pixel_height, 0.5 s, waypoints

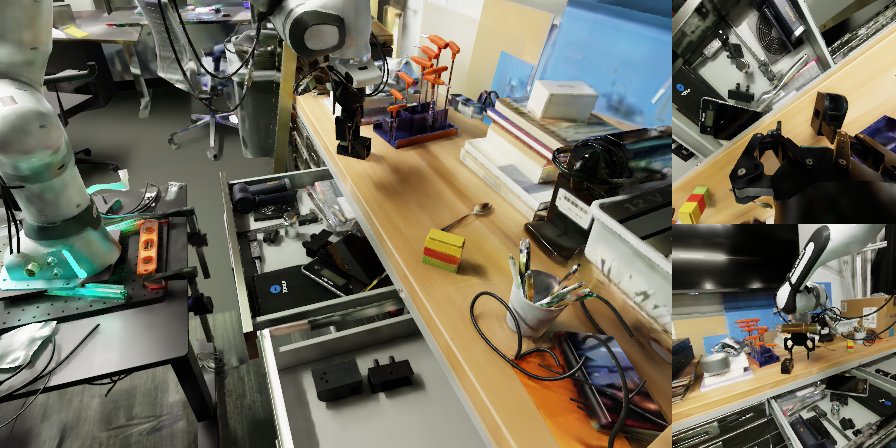R 38 455 884, 3 100 2, 34 -2 94, 71. Camera 859, 0 63 78, 100 0 0

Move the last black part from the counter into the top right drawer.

R353130411499514503499
